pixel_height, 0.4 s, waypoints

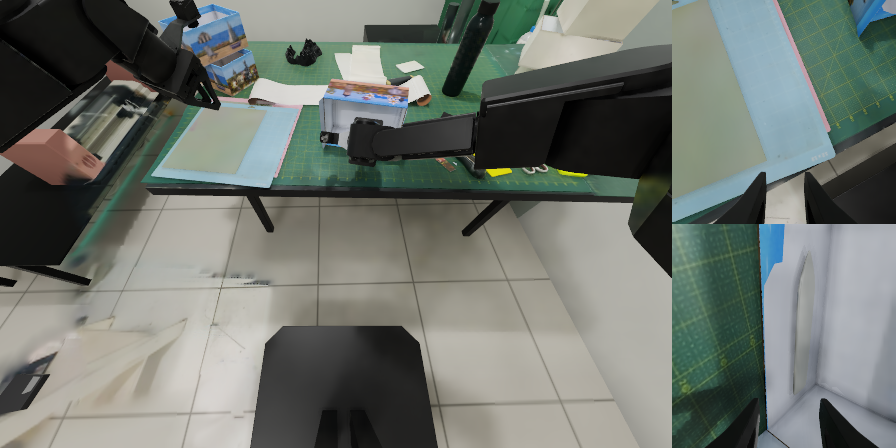R 83 384 480, 18 63 76, 13 -78 62, 34. L -243 233 412, 24 87 44, 88 0 -48, 22. Base. Camera 438, 0 86 51, 100 0 0

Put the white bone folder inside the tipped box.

R372145095500498500501 L210102205500500500500 B500500500
